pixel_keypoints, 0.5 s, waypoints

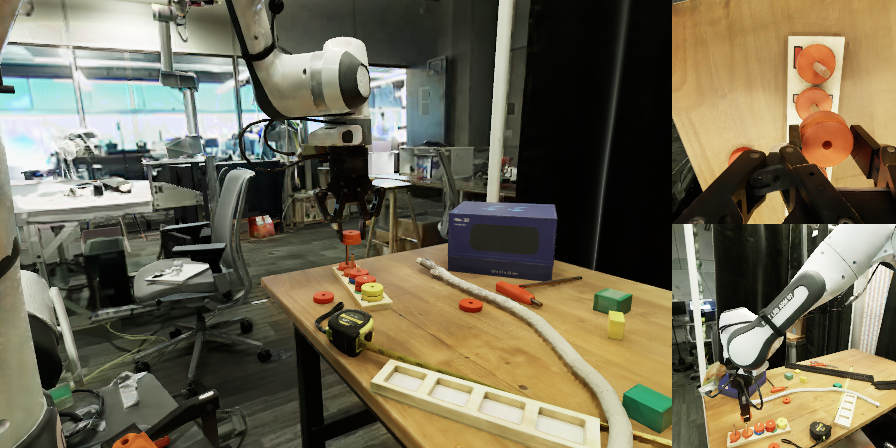R 29 21 773, 4 98 20, 97 -8 23, 36. Camera 276, -3 -98 -21

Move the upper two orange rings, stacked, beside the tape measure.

R553453254548571267560570259
